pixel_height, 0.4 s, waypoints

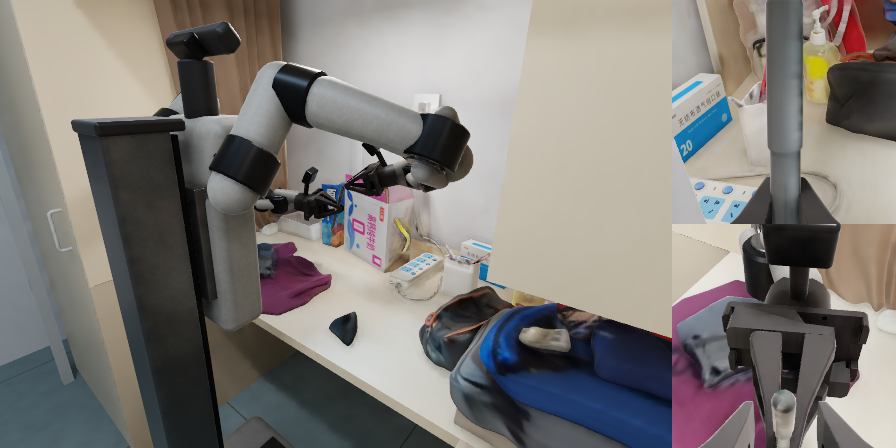R 39 228 940, -89 29 36, 32 -16 93, 23. L 10 303 961, 91 3 -42, -42 14 -90, 8. Camera 526, 0 34 94, 100 0 0

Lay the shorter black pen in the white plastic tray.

R382188294474522466501 L313205208516484541492
